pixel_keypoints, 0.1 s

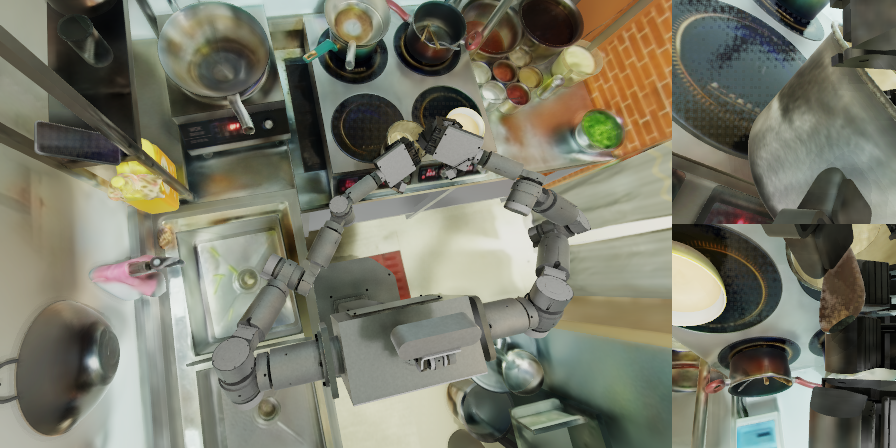R 316 -268 948, 10 -50 86, 68 66 31, 0, tips -62 -83 120, -60 -94 119, -31 -92 93, -6 -90 63. L 214 -222 1058, -5 -19 98, 50 -85 -14, 0, tips -58 103 102, -55 109 108, -26 117 109, -11 105 31. Camera 1399, 10 -21 -97

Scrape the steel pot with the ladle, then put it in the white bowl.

R610382486601363490604369489t500500500i500500500m500500501r500500500 L572403493564399493561407493t499500500i500501501m500499499r500500500
